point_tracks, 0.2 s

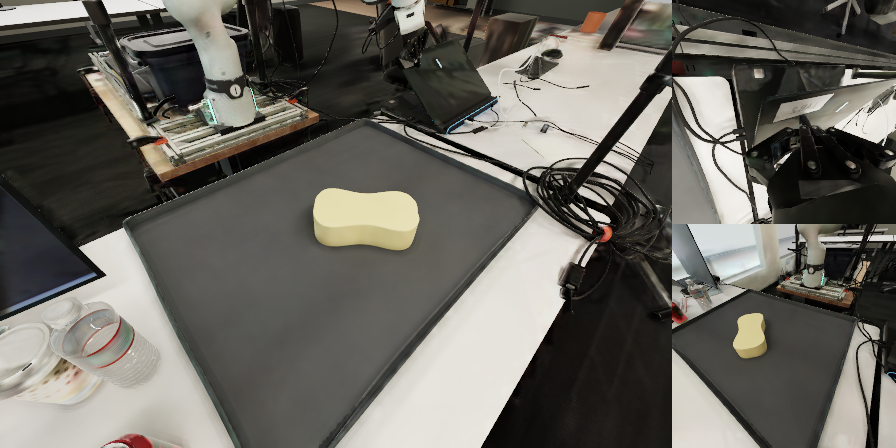R 278 -551 928, 38 35 86, 64 -77 3, 0. Camera 469, 1 -69 -72
0: (412.3, 29.7, 0.824)
1: (415.1, 65.6, 0.927)
2: (418.8, 61.2, 0.928)

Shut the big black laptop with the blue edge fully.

0: (402.0, 48.2, 0.871)
1: (405.1, 80.7, 0.974)
2: (408.6, 76.4, 0.976)
